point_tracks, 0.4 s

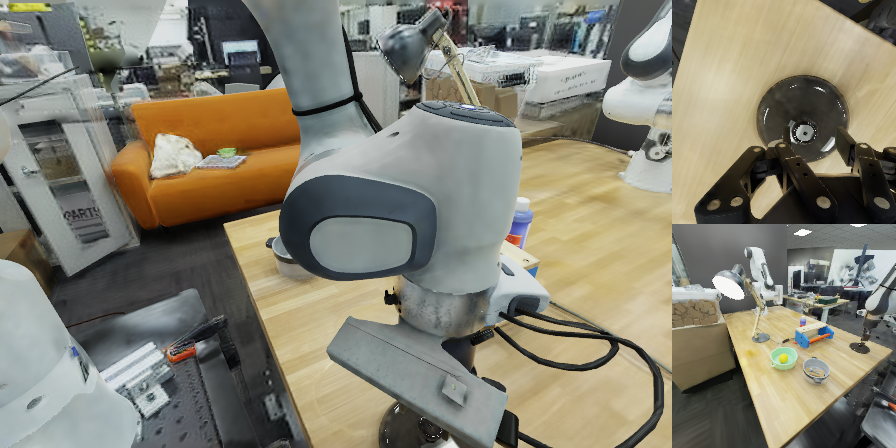R 106 224 394, 5 88 47, -78 -26 56, 50. Camera 451, -5 -87 -49
0: (435.5, 341.4, 0.337)
1: (455.4, 432.2, 0.374)
2: (399.8, 397.7, 0.413)

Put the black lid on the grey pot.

0: (437.9, 343.7, 0.336)
1: (457.6, 432.9, 0.374)
2: (401.2, 398.7, 0.413)
